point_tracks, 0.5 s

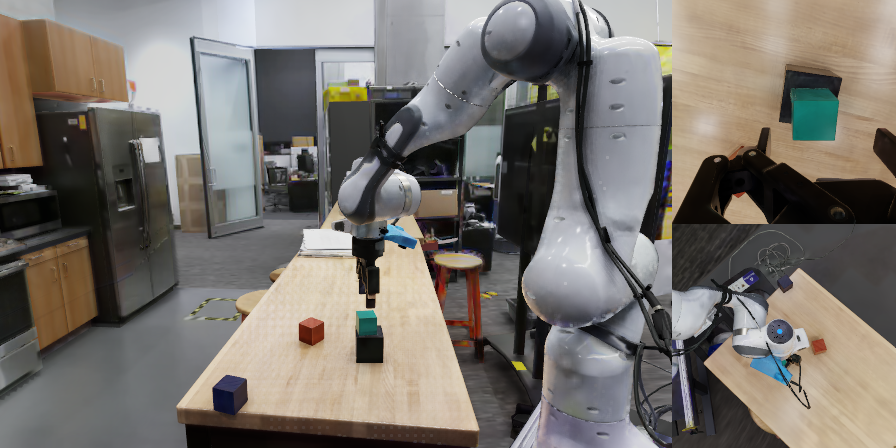R 74 186 988, 0 98 20, 13 20 -97, 88. Camera 529, 0 -98 -20
0: (367.6, 253.2, 0.964)
1: (362.5, 293.0, 1.041)
2: (371.6, 310.2, 0.936)

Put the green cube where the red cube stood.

0: (366.2, 266.8, 0.974)
1: (361.4, 305.3, 1.051)
2: (370.3, 323.7, 0.946)
